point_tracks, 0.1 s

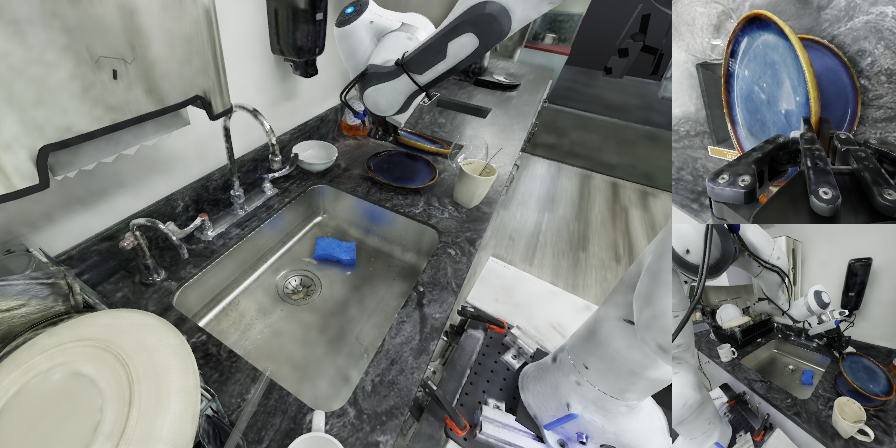R 151 -226 848, 37 41 84, -60 79 -12, 13. Camera 533, 5 -76 -65
0: (382.7, 104.6, 0.747)
1: (397.5, 132.7, 0.850)
2: (390.3, 142.1, 0.846)

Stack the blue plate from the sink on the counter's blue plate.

0: (388.2, 116.1, 0.759)
1: (396.1, 142.8, 0.868)
2: (392.8, 148.9, 0.864)
